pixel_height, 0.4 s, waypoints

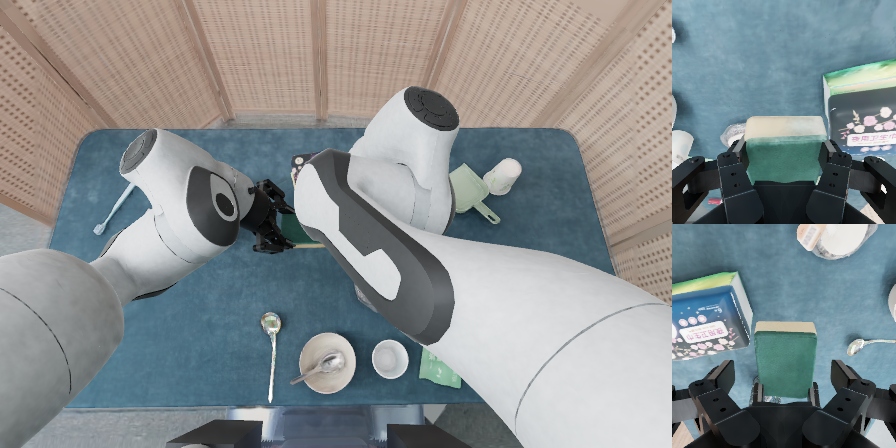R -5 628 258, -34 94 -1, 2 0 -100, 85. L -89 677 253, 47 88 2, -3 0 100, 57. Camera 856, 1 93 36, 100 -1 0

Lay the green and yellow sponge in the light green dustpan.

R321229171500500500499 L288228179500500500460
